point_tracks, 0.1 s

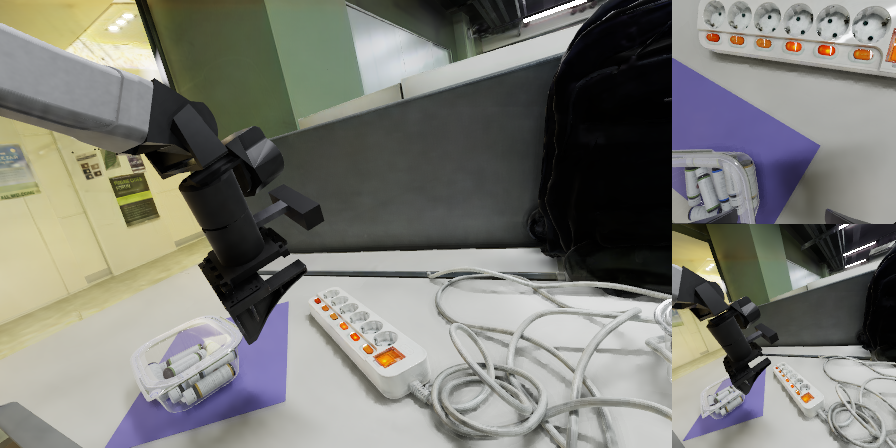R -130 126 434, 21 80 57, 59 36 -72, 74. Camera 329, -22 -95 -23
0: (197.2, 251.2, 0.366)
1: (225.8, 300.1, 0.468)
2: (252.6, 340.3, 0.400)

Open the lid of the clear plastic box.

0: (181.7, 274.3, 0.351)
1: (198.0, 316.3, 0.454)
2: (227.2, 364.8, 0.395)
